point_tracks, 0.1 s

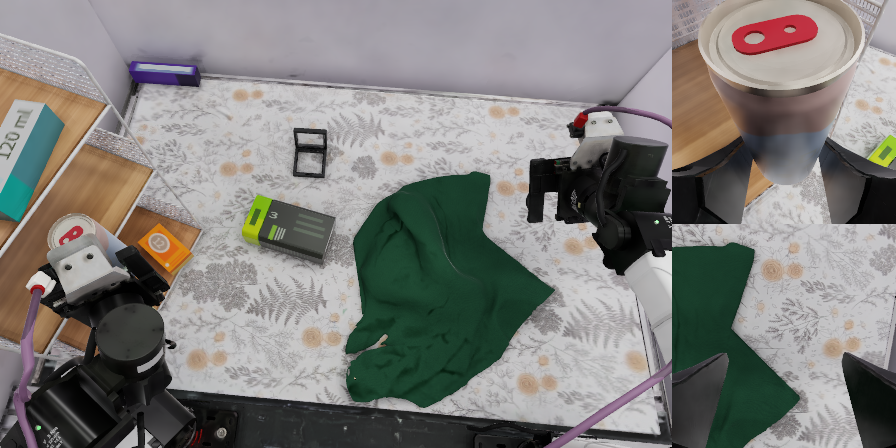R 373 -47 733, 5 -39 92, 99 -10 -10, 92. L -294 49 572, -51 -73 46, 86 -46 22, 53. Camera 854, 2 -39 -92
0: (594.9, 223.6, 0.623)
1: (525.1, 199.3, 0.739)
2: (594.8, 192.2, 0.728)
10: (138.3, 339.6, 0.517)
11: (137.3, 248.0, 0.580)
12: (83.1, 274.9, 0.565)

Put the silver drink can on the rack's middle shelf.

0: (594.9, 223.5, 0.623)
1: (525.1, 199.3, 0.739)
2: (594.9, 192.1, 0.728)
10: (123.7, 340.3, 0.517)
11: (89.3, 264.8, 0.569)
12: (67.3, 280.8, 0.560)
